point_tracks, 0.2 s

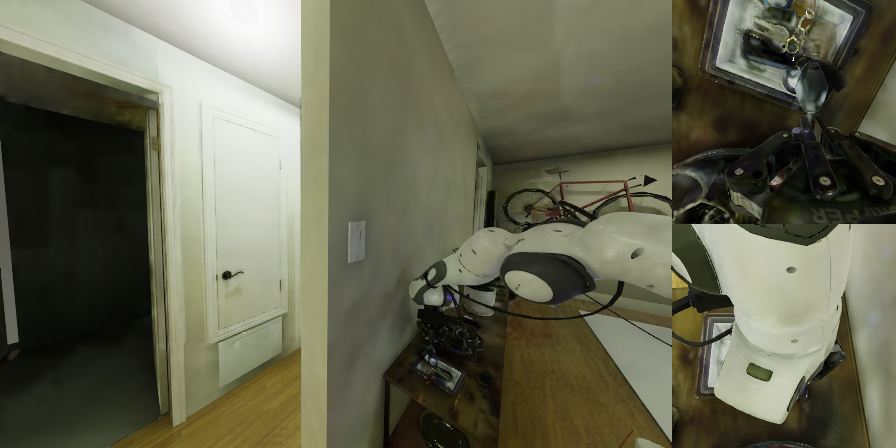R 421 528 835, -3 100 8, -89 -6 44, 9. Camera 643, 1 -100 -6
0: (432.8, 317.2, 0.825)
1: (434.5, 344.2, 0.828)
2: (427.2, 341.9, 0.841)

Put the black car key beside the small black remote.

0: (434.0, 316.6, 0.815)
1: (435.5, 344.0, 0.817)
2: (430.3, 342.5, 0.826)
